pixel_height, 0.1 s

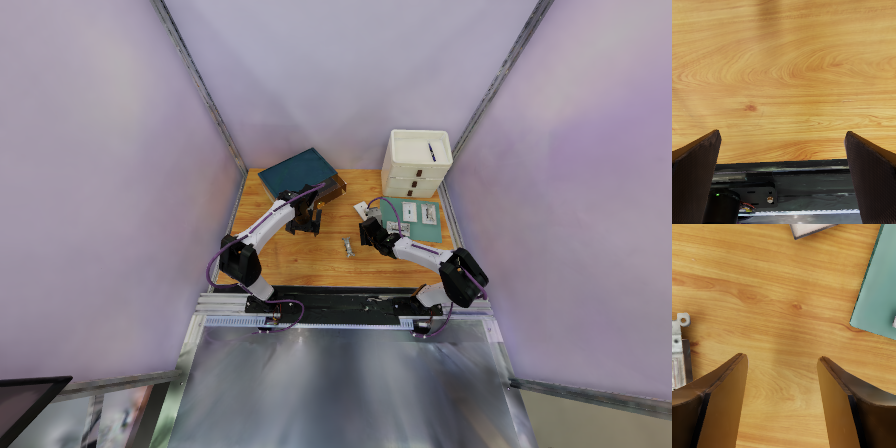R 147 879 451, -12 69 72, 98 -2 18, 50. L -136 810 432, 1 97 23, 99 1 -10, 85. Camera 954, 0 86 50, 100 0 0

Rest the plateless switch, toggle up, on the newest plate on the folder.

R361238085501501501499
